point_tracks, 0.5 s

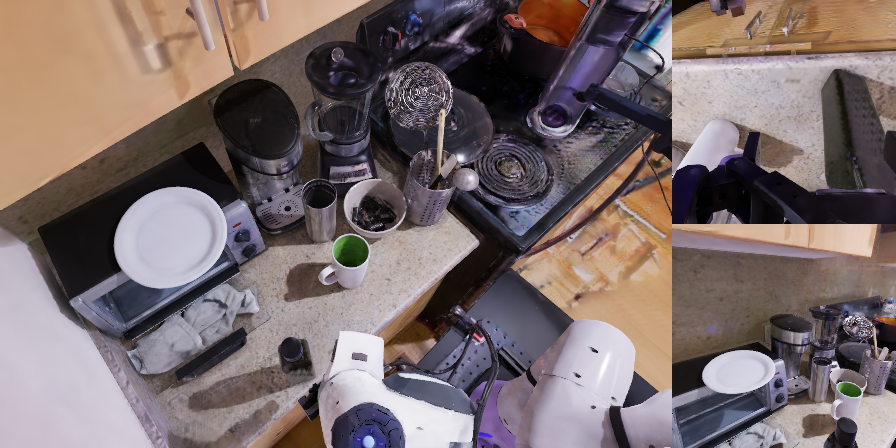R 5 260 755, -7 14 99, -82 55 -14, 88. Camera 1006, 0 -46 -89
0: (345.5, 388.6, 0.637)
1: (364.1, 354.3, 0.763)
2: (313.5, 391.0, 0.748)

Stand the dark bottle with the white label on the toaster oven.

0: (320.1, 432.6, 0.649)
1: (338.6, 376.1, 0.770)
2: (283.5, 403.3, 0.761)
